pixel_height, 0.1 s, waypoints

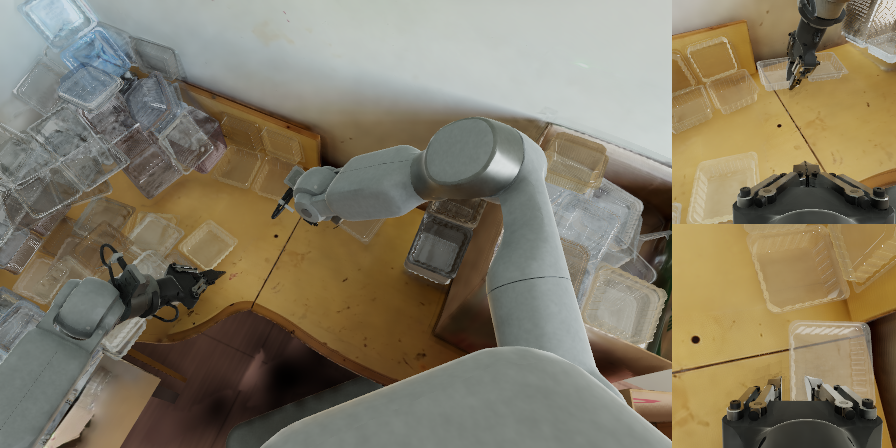R -42 1058 540, -6 93 35, 58 -26 78, 28. L -234 962 346, 57 67 48, 64 0 -76, 0. Camera 1080, 0 90 43, 100 0 0

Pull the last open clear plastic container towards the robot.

R319210022500500500495 L223274118500501500500
